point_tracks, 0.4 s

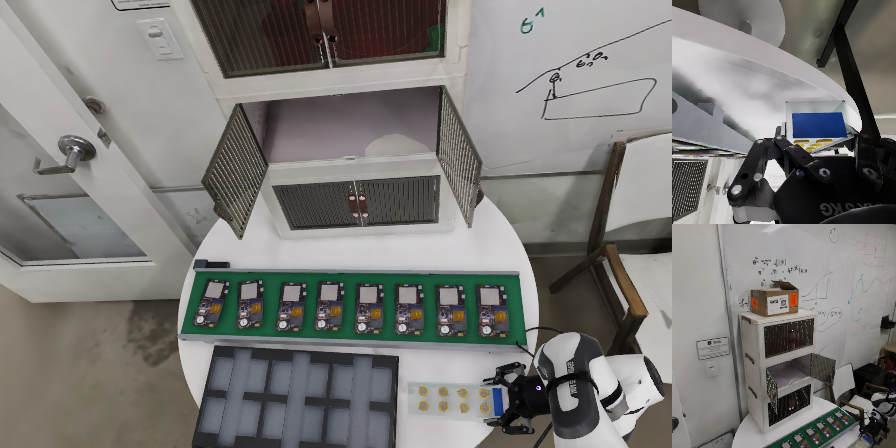R 319 382 1061, -62 36 69, -8 85 -51, 71. Camera 1166, -15 -52 -84
0: (536.0, 396.0, 0.978)
1: (483.7, 381.0, 1.084)
2: (487.0, 425.4, 1.038)

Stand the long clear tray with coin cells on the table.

0: (537.6, 397.2, 0.978)
1: (485.8, 389.4, 1.077)
2: (487.9, 418.6, 1.046)
